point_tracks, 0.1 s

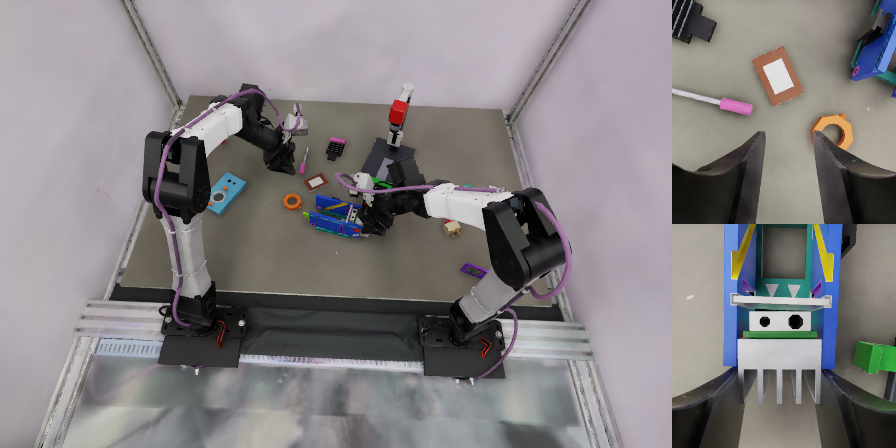R 80 -7 943, -69 19 70, 26 -84 48, 49. L -122 -165 968, 72 30 62, 12 83 -54, 40. Camera 869, 2 -49 -87
0: (402.3, 212.1, 0.859)
1: (362.9, 232.5, 0.926)
2: (368.6, 211.0, 0.960)
10: (254.5, 145.1, 0.893)
11: (292.6, 172.5, 0.951)
12: (291.5, 156.5, 0.984)

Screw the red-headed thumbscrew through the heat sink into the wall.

0: (402.4, 212.0, 0.858)
1: (363.6, 230.1, 0.930)
2: (368.0, 213.2, 0.956)
10: (248.8, 140.2, 0.907)
11: (286.5, 164.7, 0.977)
12: (282.1, 149.9, 1.009)
